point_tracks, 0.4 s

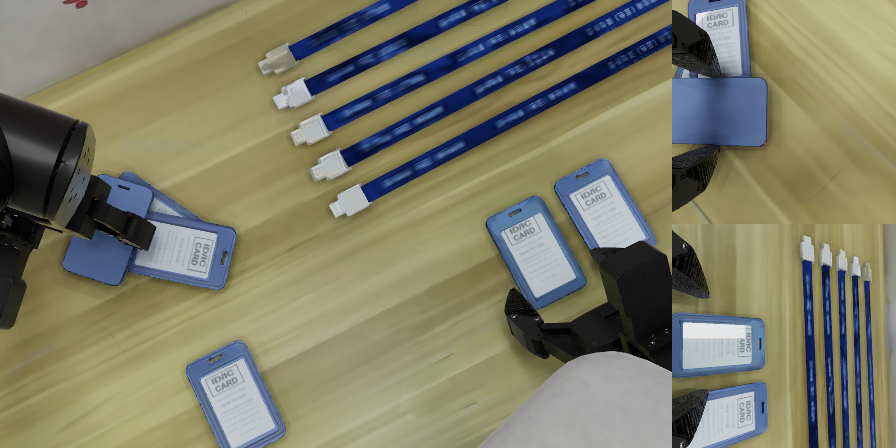R 222 47 1004, -29 -42 86, 90 -43 9, 87. L -240 6 1029, 11 22 97, -94 -28 18, 68. Camera 1020, 0 -21 -98
0: (612.3, 329.0, 0.900)
1: (504.7, 292.5, 0.999)
2: (596.2, 247.4, 1.008)
10: (65.1, 202.3, 0.913)
11: (71.4, 217.5, 1.037)
12: (146.7, 241.3, 1.021)

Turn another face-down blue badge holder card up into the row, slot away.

0: (618.3, 328.4, 0.886)
1: (508.4, 292.1, 0.986)
2: (602.0, 245.7, 0.995)
10: (61.9, 202.3, 0.907)
11: (73.9, 218.8, 1.030)
12: (139.2, 239.0, 1.017)
